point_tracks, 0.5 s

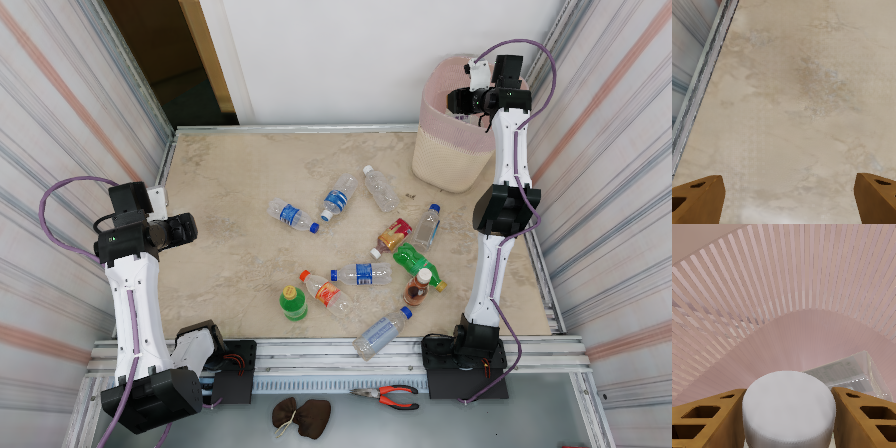R 340 -346 1013, -26 -35 90, 96 -22 20, 38. L -373 16 828, -17 -6 98, 95 -27 15, 63. Camera 962, -1 -49 -87
0: (486.4, 101.2, 0.905)
1: (449.5, 100.4, 1.007)
2: (468.3, 97.3, 1.019)
10: (153.5, 235.9, 0.710)
11: (189.3, 226.4, 0.834)
12: (151.9, 236.3, 0.822)

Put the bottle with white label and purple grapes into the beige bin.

0: (474.9, 109.6, 0.944)
1: (436.4, 111.1, 1.046)
2: (461.6, 109.2, 1.065)
10: (153.5, 235.9, 0.710)
11: (189.6, 226.3, 0.834)
12: (151.7, 236.4, 0.822)
